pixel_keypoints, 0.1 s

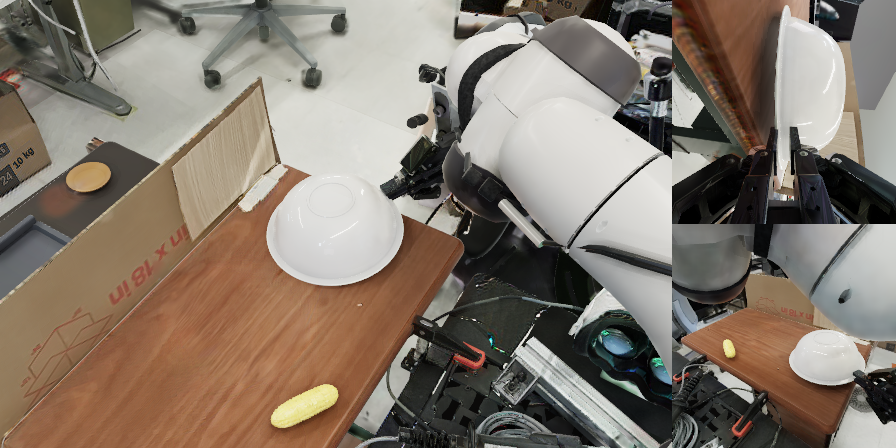R 85 -52 1089, -86 48 -16, -18 -59 -79, 12. Camera 790, 0 -68 -73

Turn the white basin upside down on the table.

R630361480570431484567415486
